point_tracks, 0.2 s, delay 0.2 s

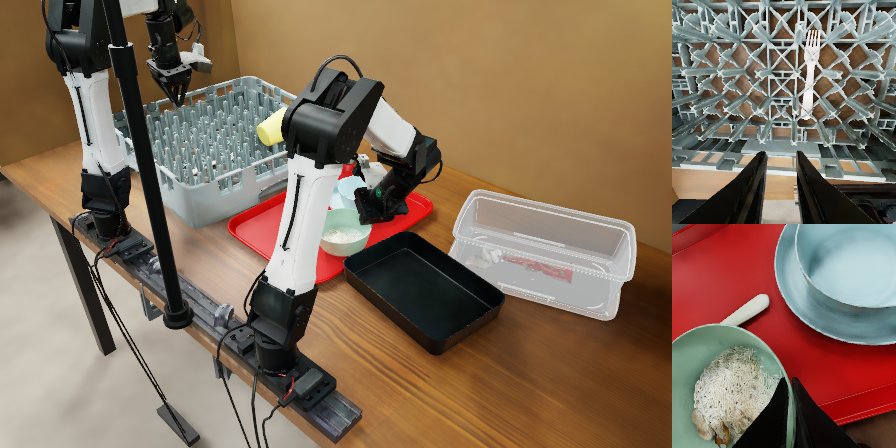R 59 -8 1135, -37 43 82, 89 -10 45, 6. L -380 -298 1296, 1 74 67, 66 50 -56, 24. Camera 711, 0 -82 -58
0: (390.3, 192.5, 1.036)
1: (359.0, 220.6, 1.130)
2: (369.9, 219.4, 1.141)
10: (165.4, 50.8, 1.215)
11: (180.9, 102.4, 1.283)
12: (171.7, 95.7, 1.308)

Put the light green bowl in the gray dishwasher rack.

0: (400.5, 154.3, 1.023)
1: (374.2, 184.3, 1.125)
2: (383.6, 182.6, 1.133)
10: (165.4, 50.8, 1.215)
11: (180.8, 102.4, 1.283)
12: (171.8, 95.7, 1.308)
